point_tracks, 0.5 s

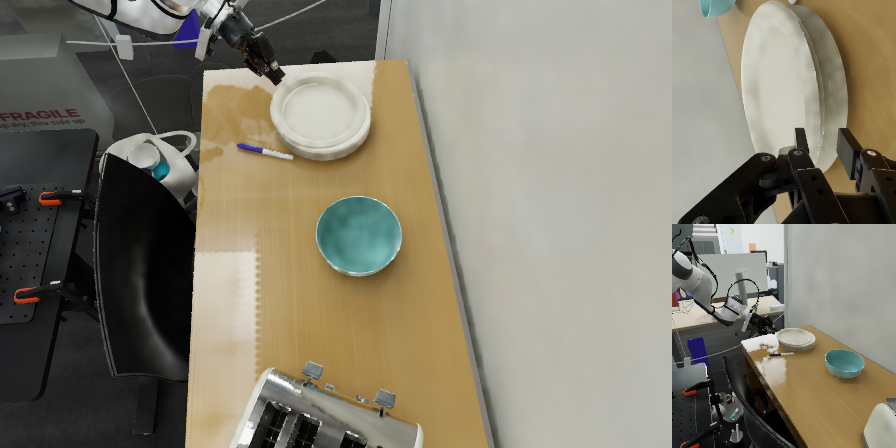R -141 -353 1153, 67 73 15, -36 14 92, 30. Camera 930, 1 -46 -89
0: (242.5, 37.3, 1.135)
1: (279.9, 72.3, 1.130)
2: (274.7, 81.1, 1.176)

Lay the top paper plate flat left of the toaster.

0: (247.9, 40.3, 1.129)
1: (285.6, 75.5, 1.124)
2: (280.2, 84.2, 1.170)
